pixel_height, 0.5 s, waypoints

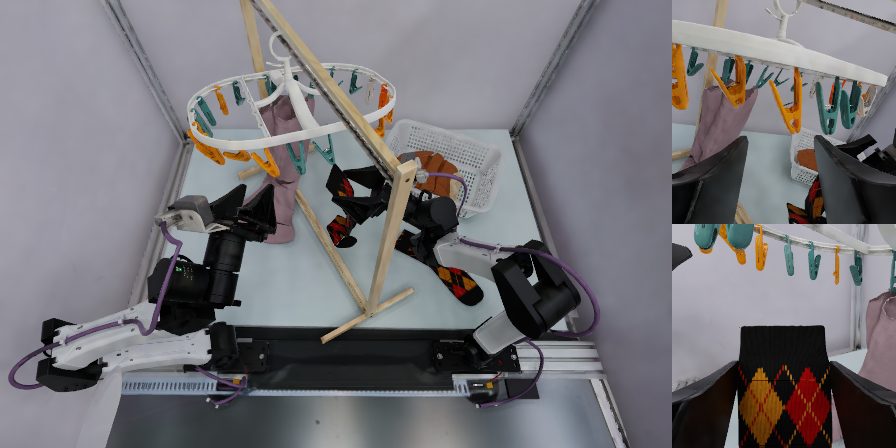R 8 631 472, -86 -43 28, 27 10 96, 74. L -153 517 378, 15 -32 94, 90 -34 -26, 55. Camera 967, -1 86 51, 100 2 0

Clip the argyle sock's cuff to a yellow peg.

R310188370513480506460 L253190450501500500499
